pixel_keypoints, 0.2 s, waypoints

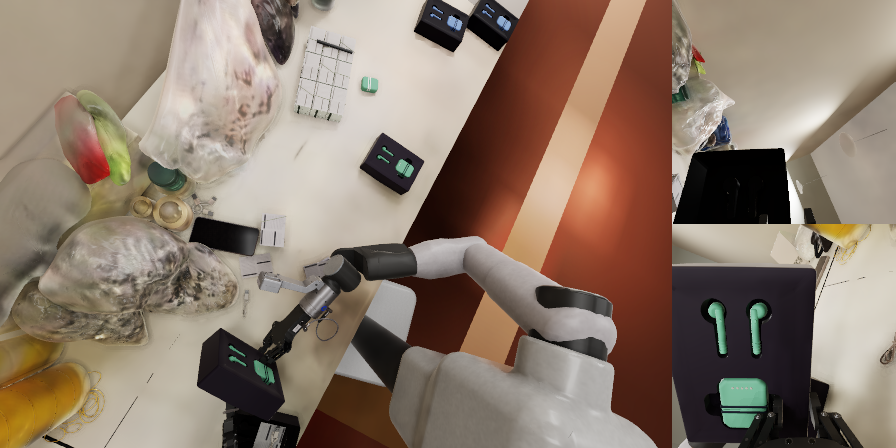R -165 297 602, -69 72 -10, -36 -22 90, 24. L -194 351 486, 4 -98 -18, 37 18 -91, 35. Camera 782, 20 -12 -97

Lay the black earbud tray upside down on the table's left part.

R462642504425708515423699479 L400857503398803498398762508
